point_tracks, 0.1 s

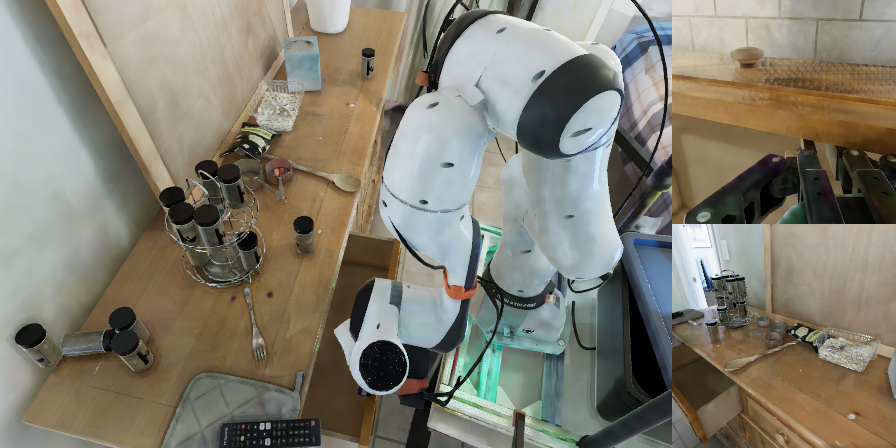R 68 301 926, 1 29 96, -20 94 -28, 14. Camera 1074, 0 -64 -77
0: (371.1, 362.8, 0.811)
1: (368.6, 353.3, 0.931)
2: (365.8, 369.3, 0.922)

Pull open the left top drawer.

0: (388.2, 368.3, 0.801)
1: (385.3, 360.2, 0.919)
2: (382.7, 376.8, 0.908)
